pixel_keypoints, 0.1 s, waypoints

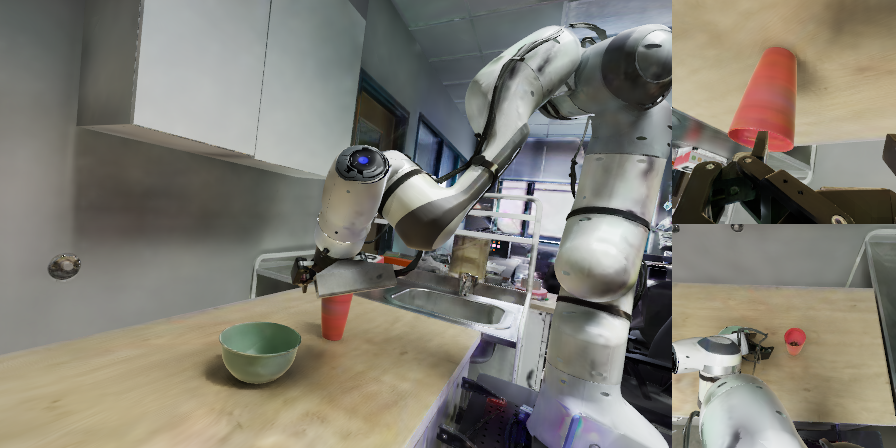R -24 136 704, -18 64 75, -96 6 -28, 88. Camera 331, 12 -99 -5

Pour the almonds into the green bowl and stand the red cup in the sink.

R510552575523591560480585595
